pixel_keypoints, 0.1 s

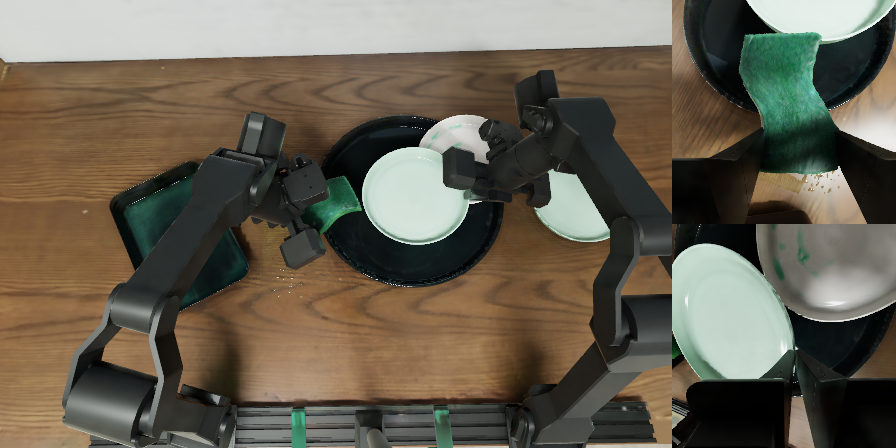R 230 -49 750, -34 31 89, 94 17 30, 1. L -49 -13 739, 41 16 90, 38 87 -32, 52. Camera 798, -2 -35 -94

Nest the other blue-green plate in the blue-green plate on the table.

R730420492670457497678462494 L433467500475501508468476492
